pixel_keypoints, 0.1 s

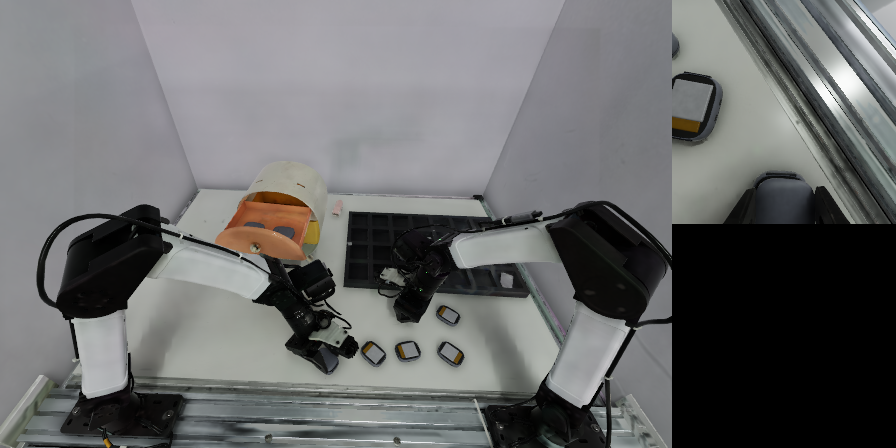R 182 216 751, -16 68 71, -55 54 -64, 66. L -16 292 633, 46 84 28, -56 52 -64, 40. Camera 672, 2 -75 -66

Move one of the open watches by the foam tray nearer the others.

R588588499578606503563645497 L466644514485721519498691513
